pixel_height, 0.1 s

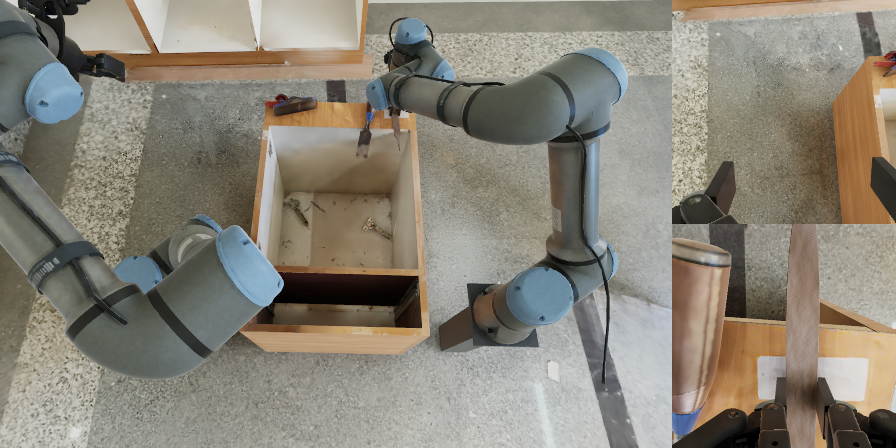R 203 1046 851, 1 100 -1, 100 -1 5, 21. L -470 642 602, 2 88 47, 100 -2 -2, 88. Camera 1065, 1 92 40, 100 -1 0

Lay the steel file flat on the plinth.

R395112017500500500479
